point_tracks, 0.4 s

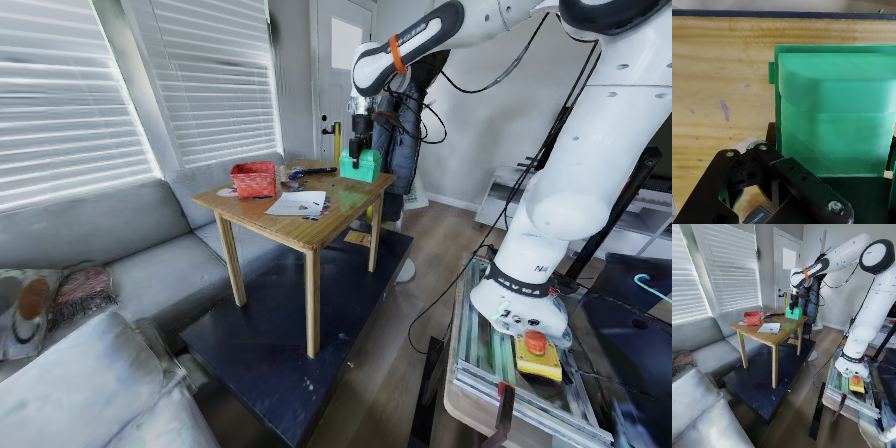R 89 -219 807, 0 85 52, -50 45 -74, 74. Camera 302, 1 -86 -52
0: (362.4, 129.5, 0.744)
1: (365.4, 161.6, 0.842)
2: (354.6, 167.9, 0.772)

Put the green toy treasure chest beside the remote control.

0: (362.1, 126.4, 0.809)
1: (362.7, 157.6, 0.891)
2: (357.1, 160.7, 0.852)
